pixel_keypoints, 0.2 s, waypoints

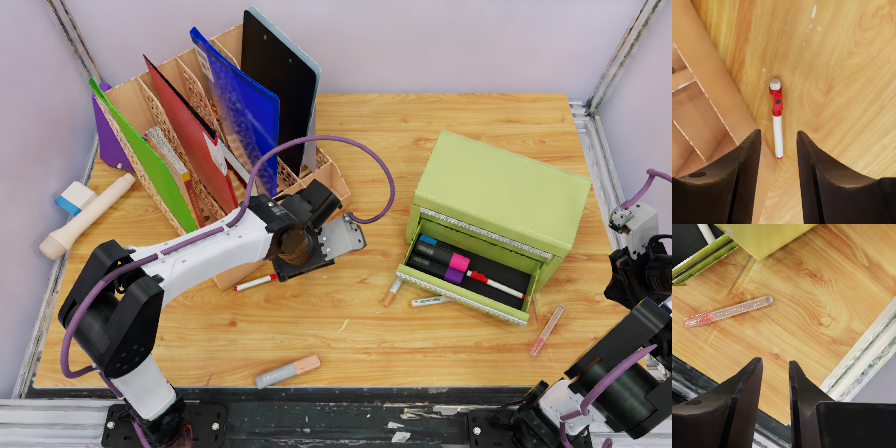R 460 105 894, -34 1 94, 82 -49 30, 21. L -84 74 991, 14 24 96, 31 91 -27, 26. Camera 972, -1 -51 -86

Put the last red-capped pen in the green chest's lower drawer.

R843607500767605499785584501 L426541499445572502438542499
